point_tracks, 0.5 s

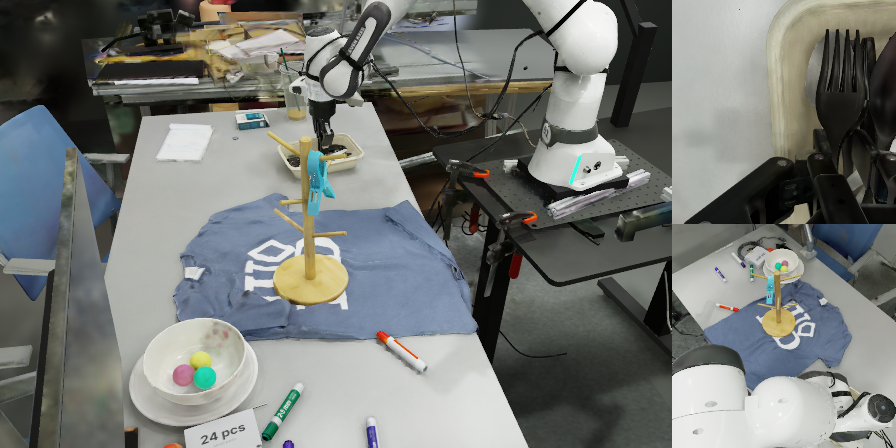R -37 -217 1778, 0 78 62, 31 59 -74, 22. Camera 892, 0 -81 -58
0: (322.3, 111.0, 1.703)
1: (320.9, 144.8, 1.794)
2: (325.2, 152.1, 1.762)

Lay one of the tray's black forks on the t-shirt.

0: (322.0, 112.1, 1.706)
1: (320.3, 146.1, 1.796)
2: (324.7, 153.1, 1.765)
